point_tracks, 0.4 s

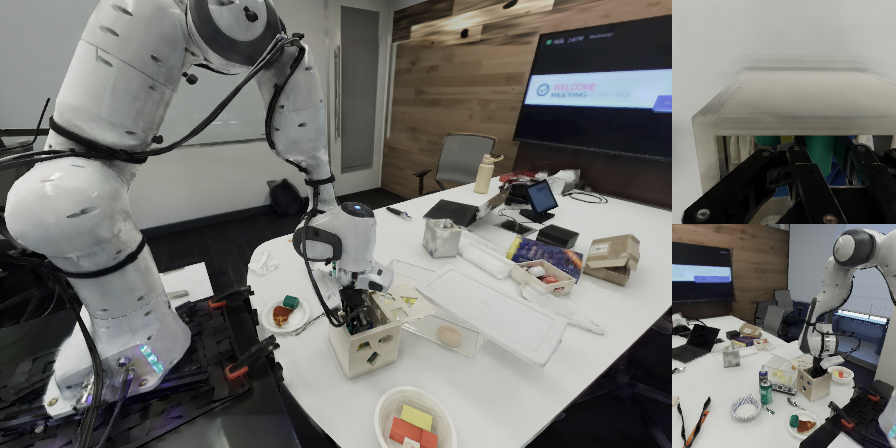R 42 276 706, -1 90 44, -36 -41 84, 27. Camera 649, 0 -90 -44
0: (353.9, 293.5, 0.654)
1: (356.0, 336.5, 0.686)
2: (348.6, 323.1, 0.726)

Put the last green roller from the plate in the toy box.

0: (354.2, 292.9, 0.653)
1: (354.2, 331.9, 0.697)
2: (351.0, 326.2, 0.714)
